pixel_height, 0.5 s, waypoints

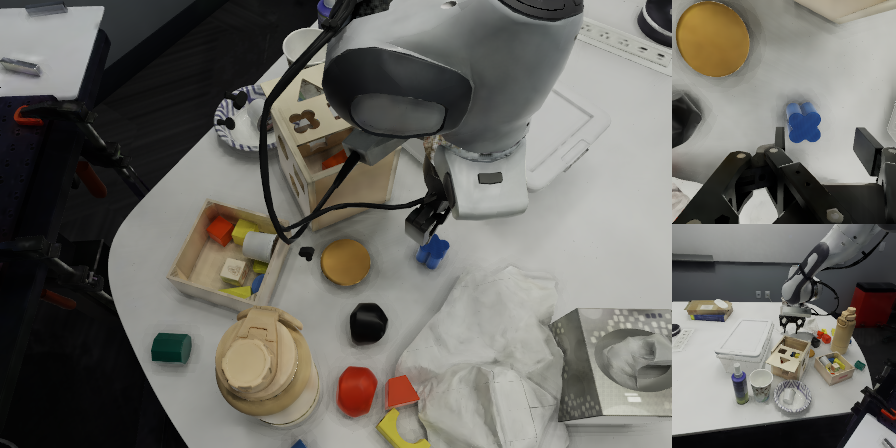R 135 512 272, 3 100 3, 66 -5 75, 60. Camera 612, 0 89 46, 100 0 0

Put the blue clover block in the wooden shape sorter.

R442234081496494504499
